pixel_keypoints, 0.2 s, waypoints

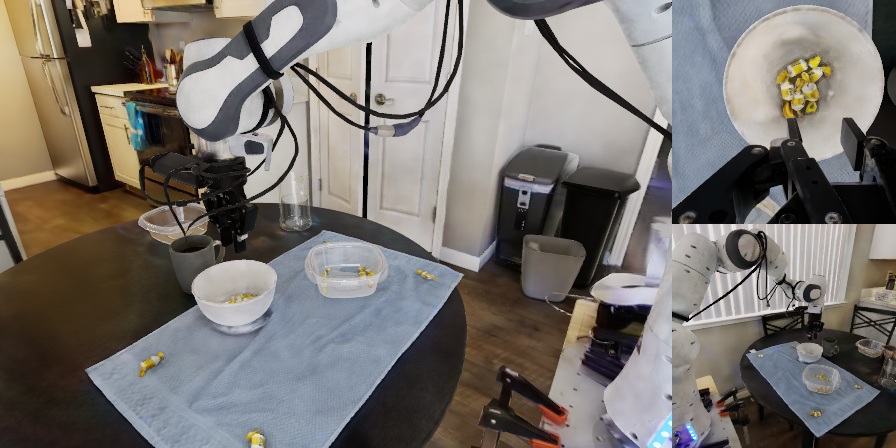R -191 35 766, 1 91 41, -76 -26 59, 33. Camera 502, -1 -91 -41

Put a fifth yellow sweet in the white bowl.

done
